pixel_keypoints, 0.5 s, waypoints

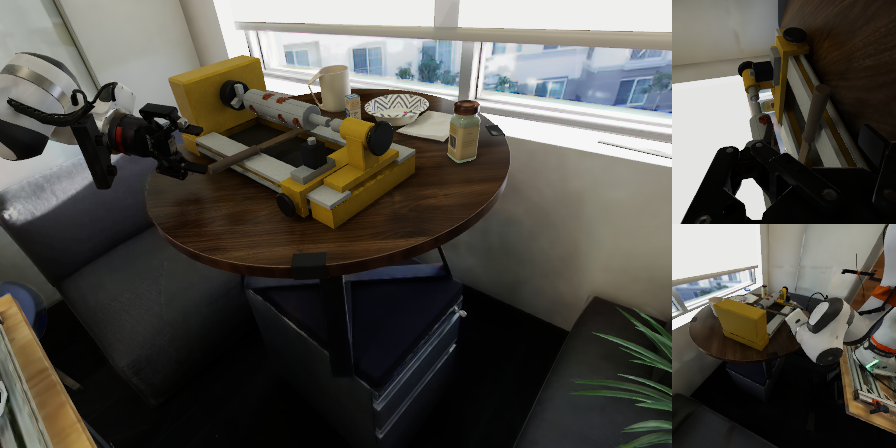R -247 -135 699, 97 23 -6, -12 68 72, 85. Camera 370, -11 -79 -60

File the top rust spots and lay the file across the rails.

R319379502377377521382420483
